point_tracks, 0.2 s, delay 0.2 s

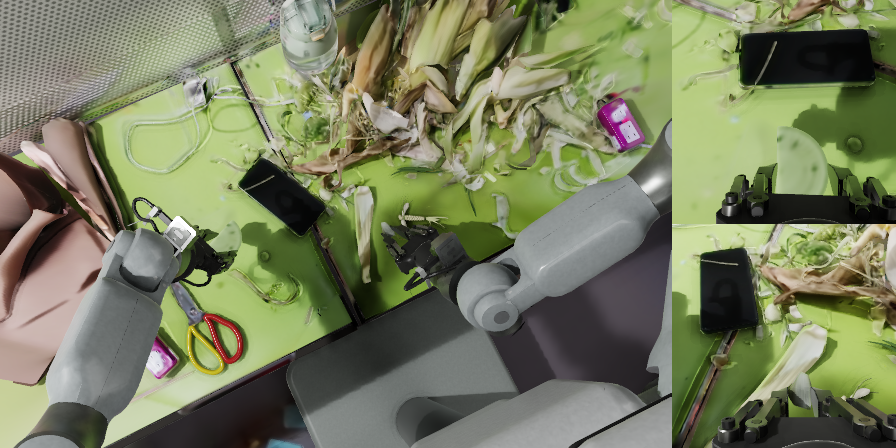R 98 16 1191, -43 -29 85, 76 -63 17, 22. L -207 38 1192, 27 -10 96, 75 65 -14, 50. Camera 1230, 0 -21 -98
0: (424.1, 253.7, 1.088)
1: (380.2, 239.8, 1.187)
2: (397.2, 225.3, 1.194)
10: (194.1, 253.3, 1.077)
11: (238.4, 256.5, 1.187)
12: (211.4, 232.1, 1.197)

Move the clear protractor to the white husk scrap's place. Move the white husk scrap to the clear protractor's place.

0: (368.3, 234.8, 1.097)
1: (320.6, 231.8, 1.185)
2: (331.0, 214.4, 1.193)
10: (207.3, 285.5, 1.056)
11: (244.4, 271.1, 1.171)
12: (210.8, 261.7, 1.175)
